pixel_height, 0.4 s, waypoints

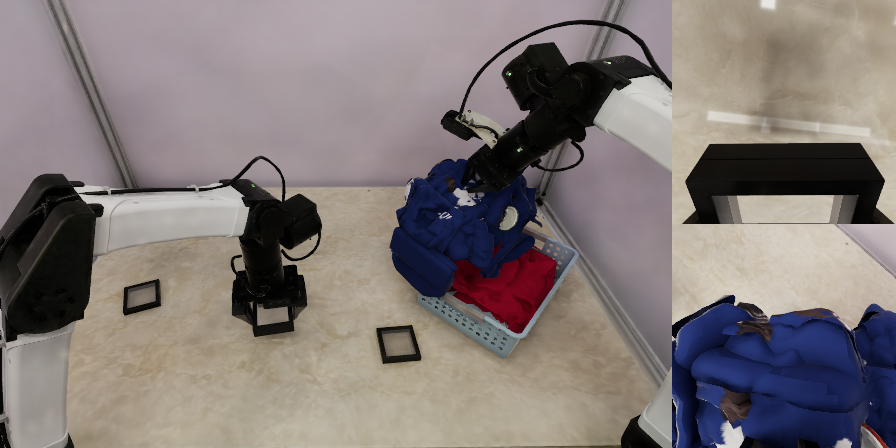R 222 373 551, -40 83 38, 68 -1 74, 16. L -113 573 433, 0 100 0, 99 0 16, 69. Camera 648, 0 64 77, 100 0 0

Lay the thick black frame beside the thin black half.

R432155303519512509484 L307323064498511502489
